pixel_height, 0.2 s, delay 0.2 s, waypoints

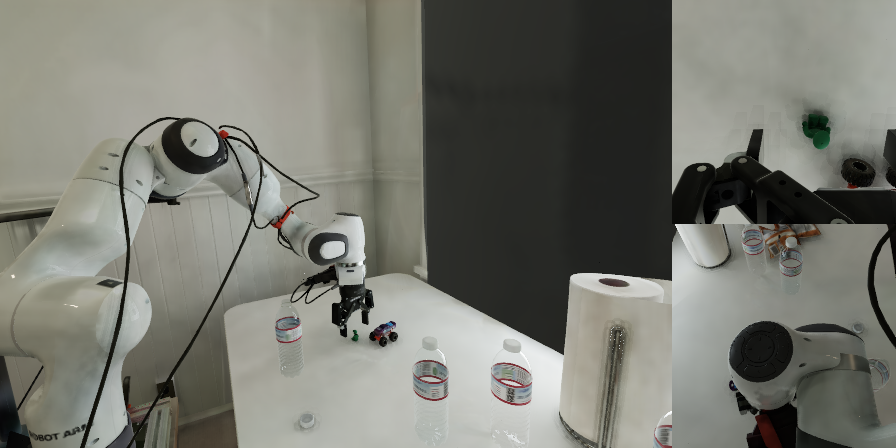R 25 487 879, 1 100 0, 73 0 69, 87. Camera 521, -1 19 98, 100 6 0

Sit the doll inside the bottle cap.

R355330033501500501456
